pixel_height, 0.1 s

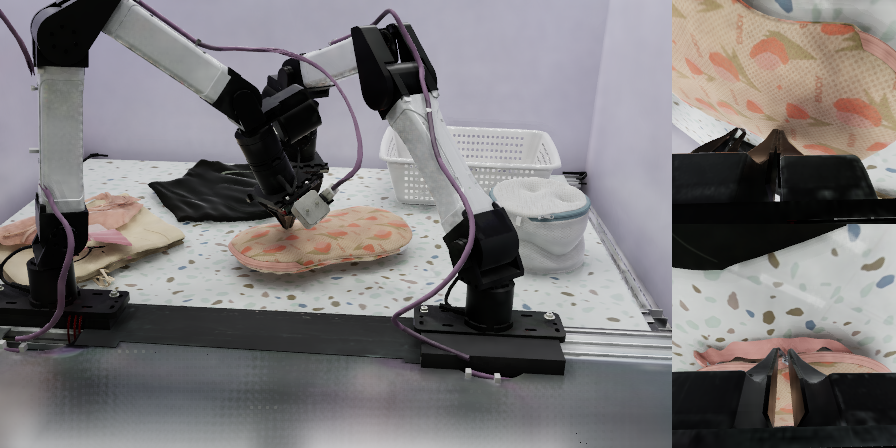R -59 508 1321, -8 98 15, 95 2 32, 13. L -75 477 1184, 35 91 22, -70 41 -58, 0. Camera 547, 0 37 93, 100 -1 0

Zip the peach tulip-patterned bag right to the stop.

R319206040504513499497 L281233057495502507500
